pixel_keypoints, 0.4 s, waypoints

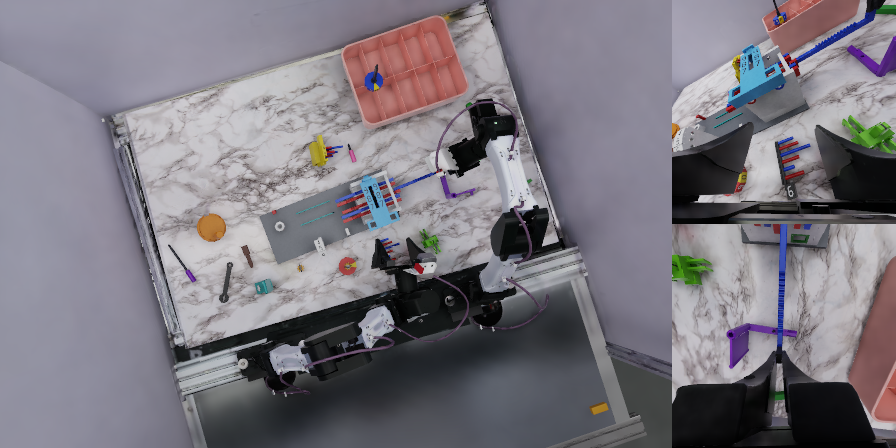R 309 -157 1369, -48 29 83, -43 -90 6, 8. L 160 50 1385, -13 -98 15, 93 -6 36, 89. Camera 1462, 0 -5 -100

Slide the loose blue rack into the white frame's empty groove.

R646384502615417501612407501 L565593500576525500541530500
